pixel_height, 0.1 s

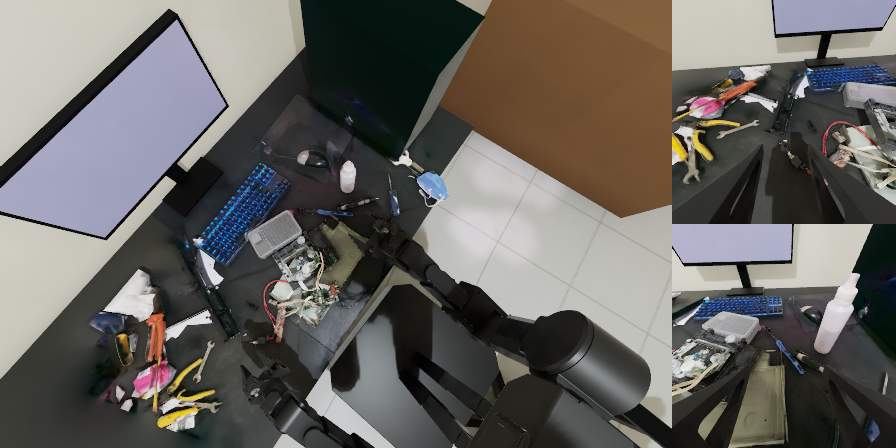R 75 829 198, -71 38 59, 64 0 77, 84. L -218 827 -164, -70 41 59, 66 4 75, 50. Camera 961, 0 97 24, 100 0 0

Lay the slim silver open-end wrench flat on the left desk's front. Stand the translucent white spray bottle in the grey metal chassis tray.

R361222132500503500501 L242361130486512499488
